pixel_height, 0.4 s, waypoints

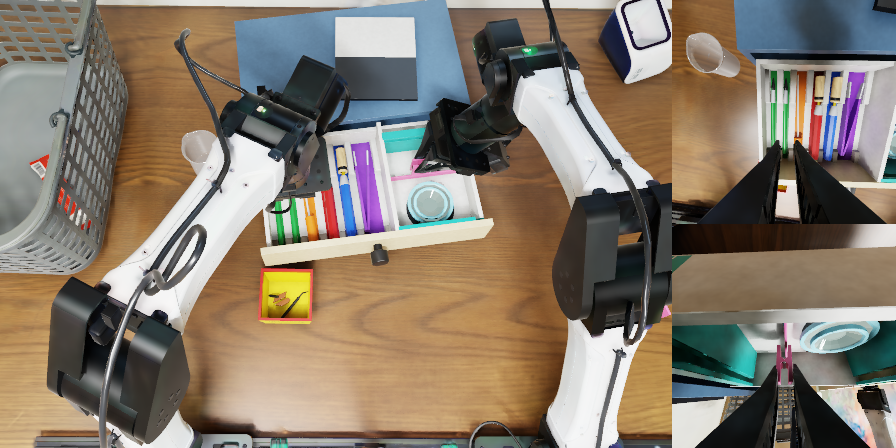R 126 789 374, -54 84 -7, 14 1 -99, 13. L -61 738 324, -4 97 25, 99 0 14, 15. Camera 898, 0 94 33, 100 0 0

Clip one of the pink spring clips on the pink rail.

R421170088495500498487 L289181159500500500499
